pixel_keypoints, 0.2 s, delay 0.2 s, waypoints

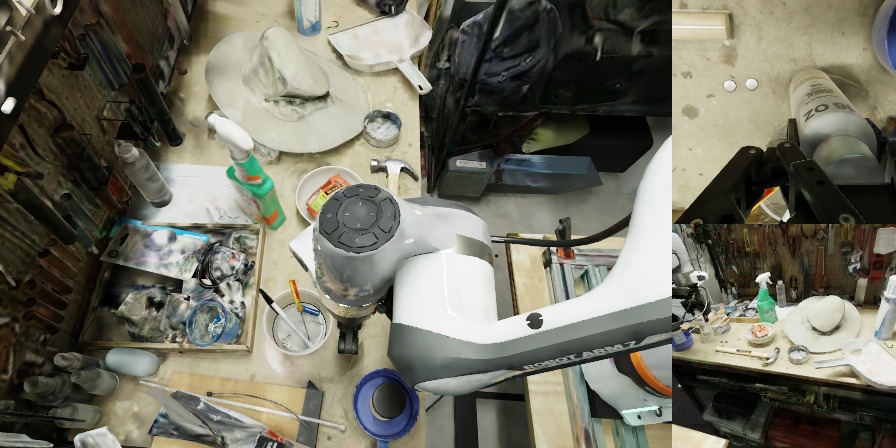R 21 150 676, 0 45 89, -7 89 -45, 49. Camera 790, -1 -45 -89

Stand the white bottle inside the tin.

R515584400515610404513640430
